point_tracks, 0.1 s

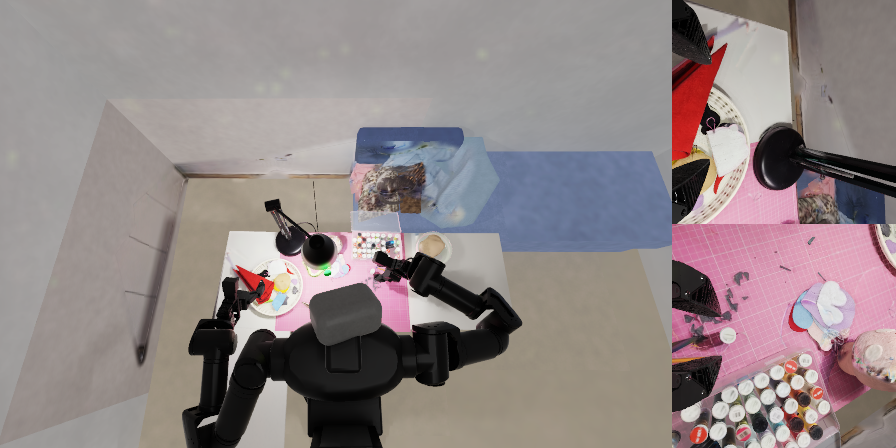R 181 205 1307, -37 15 92, 38 -88 29, 39. L -354 224 1232, 9 -43 90, 99 11 -5, 91. Camera 1394, -1 -32 -95
0: (391.8, 270.5, 1.197)
1: (374.8, 276.8, 1.299)
2: (379.4, 264.4, 1.316)
10: (239.9, 296.6, 1.124)
11: (264.1, 279.5, 1.229)
12: (237.9, 276.4, 1.235)

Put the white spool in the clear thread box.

0: (389.5, 270.3, 1.210)
1: (372.9, 276.6, 1.311)
2: (377.4, 264.4, 1.329)
10: (239.8, 296.6, 1.124)
11: (263.9, 279.5, 1.229)
12: (237.9, 276.4, 1.235)
